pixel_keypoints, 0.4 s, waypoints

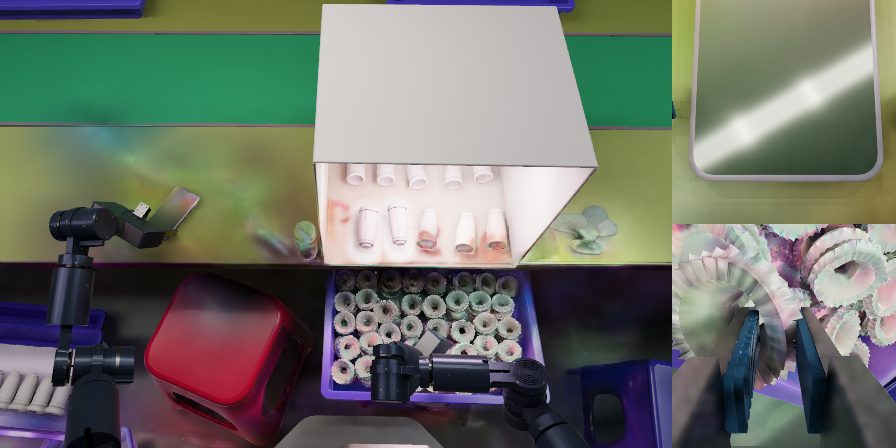R 258 368 1250, 50 35 79, 61 -79 -4, 15. L -465 0 1283, 27 -1 96, 86 45 -23, 92. Camera 1158, -1 -46 -89

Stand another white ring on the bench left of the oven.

R631681430633687447641684444 L284523451331532456301513455
